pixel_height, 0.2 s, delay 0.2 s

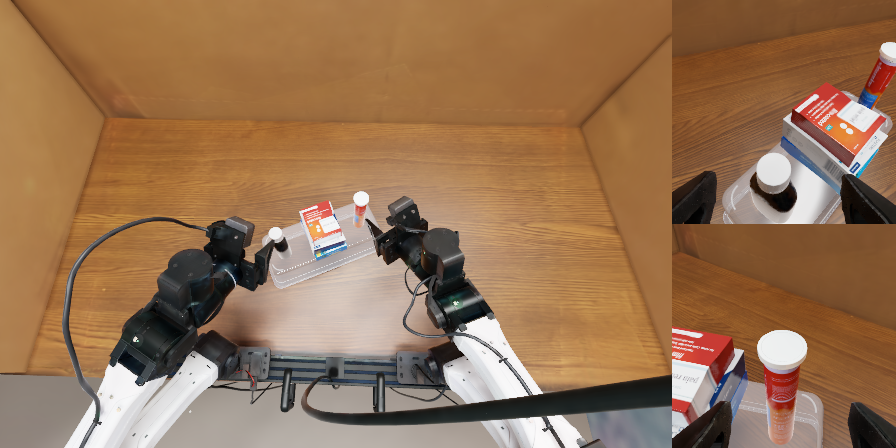R 85 629 296, -50 29 82, 84 -6 54, 57. L -162 588 229, 38 45 81, 91 -5 -40, 59. Camera 874, -1 91 41, 100 2 0

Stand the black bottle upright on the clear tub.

R381217246500500500501 L257240284499500500501
